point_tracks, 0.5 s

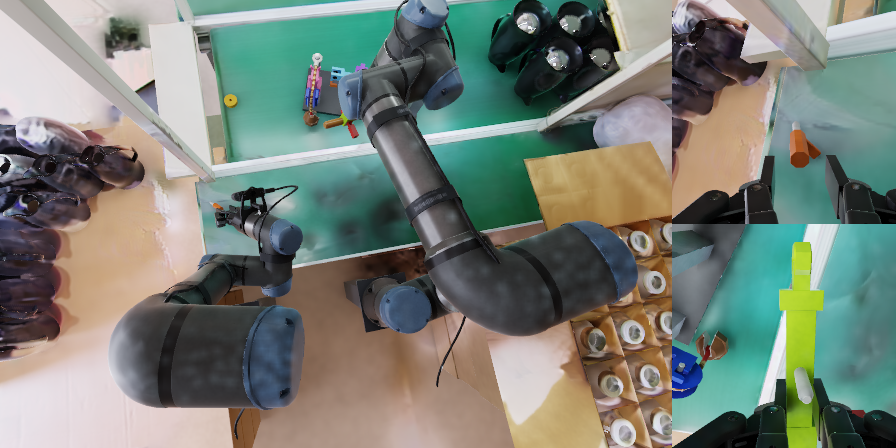R 66 -301 826, -31 25 92, 43 90 -10, 18. L -329 -40 922, -71 -24 66, 70 -25 67, 36. Camera 994, 8 -15 -99
0: (380.7, 80.9, 0.716)
1: (357.6, 105.2, 0.828)
2: (363.9, 117.5, 0.824)
10: (246.5, 220.1, 0.843)
11: (234.1, 208.7, 0.940)
12: (216.5, 212.9, 0.903)

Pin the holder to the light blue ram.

0: (380.6, 80.8, 0.716)
1: (359.1, 108.1, 0.827)
2: (362.4, 114.5, 0.825)
10: (240.8, 217.8, 0.864)
11: (229.2, 207.0, 0.962)
12: (211.9, 211.0, 0.925)
